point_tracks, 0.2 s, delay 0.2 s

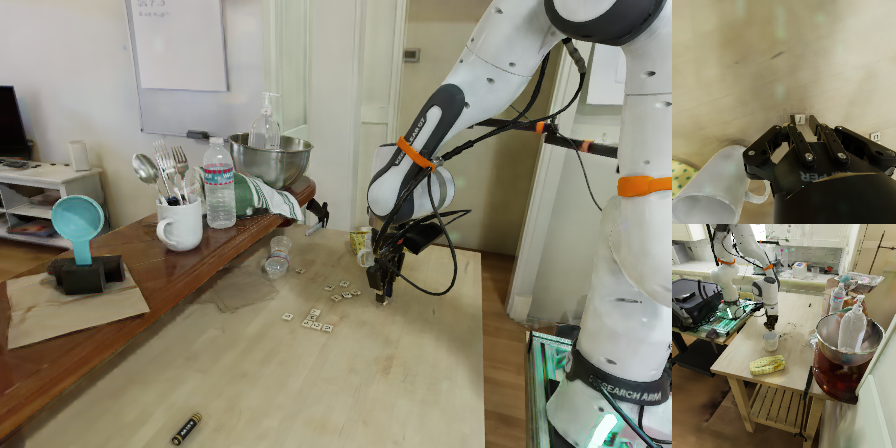R 112 163 937, -2 94 34, -59 26 -77, 31. Camera 517, 4 -93 -37
0: (387.7, 246.6, 0.896)
1: (389.6, 290.0, 0.957)
2: (378.7, 298.8, 0.917)

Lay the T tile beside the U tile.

0: (388.4, 249.5, 0.896)
1: (389.4, 292.1, 0.959)
2: (378.5, 301.1, 0.920)
